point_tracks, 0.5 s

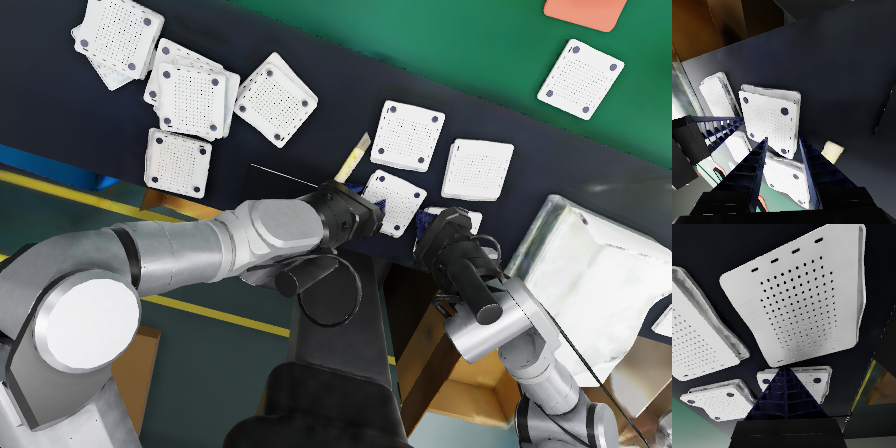R 158 -20 839, -13 -51 85, -44 80 41, 0. L 62 -50 810, 47 -22 85, -80 -52 30, 47. Camera 767, 0 46 -89
0: (442.1, 249.1, 0.737)
1: (423.7, 209.0, 0.835)
2: (418.1, 217.7, 0.843)
10: (339.9, 209.1, 0.707)
11: (355.5, 186.8, 0.820)
12: (386.3, 205.5, 0.799)

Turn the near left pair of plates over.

0: (434.9, 246.7, 0.732)
1: (417.2, 206.8, 0.831)
2: (411.7, 215.6, 0.839)
10: (339.9, 209.1, 0.707)
11: (355.4, 186.8, 0.820)
12: (386.4, 205.5, 0.799)
